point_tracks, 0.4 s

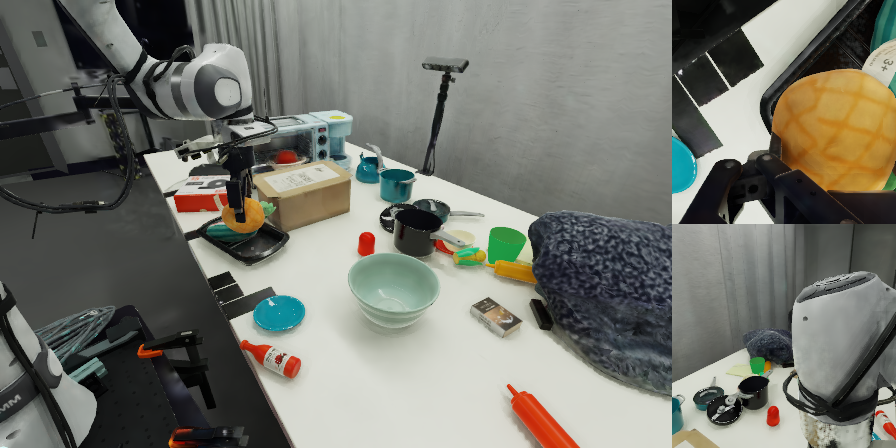R -215 -23 753, 0 91 41, -5 -41 91, 74. Camera 470, 0 -87 -50
0: (238.2, 163.8, 0.703)
1: (240.0, 222.4, 0.710)
2: (248.6, 206.9, 0.796)

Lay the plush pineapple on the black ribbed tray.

0: (242.3, 178.1, 0.724)
1: (247.3, 230.8, 0.751)
2: (251.3, 221.1, 0.800)
